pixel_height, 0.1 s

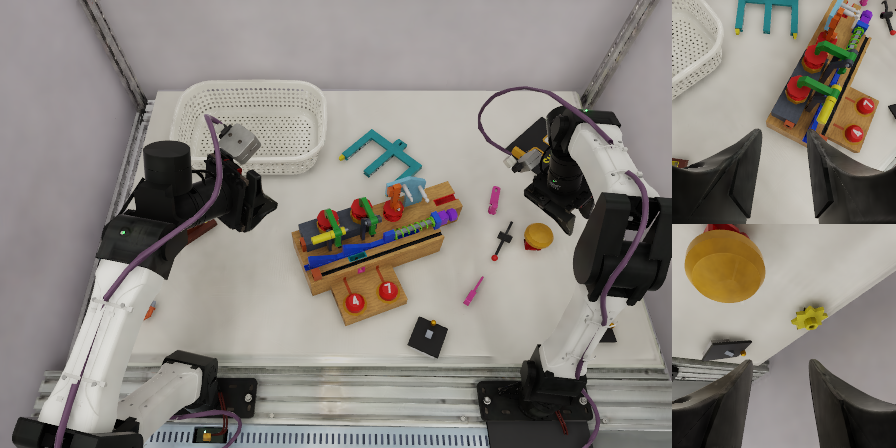R 460 839 496, 26 96 -4, 77 -18 62, 48. L -123 670 443, 64 43 64, 73 -9 -68, 37. Camera 958, -1 86 50, 100 1 0

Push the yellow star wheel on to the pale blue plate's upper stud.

R610227111487489508501 L263195294501500501501
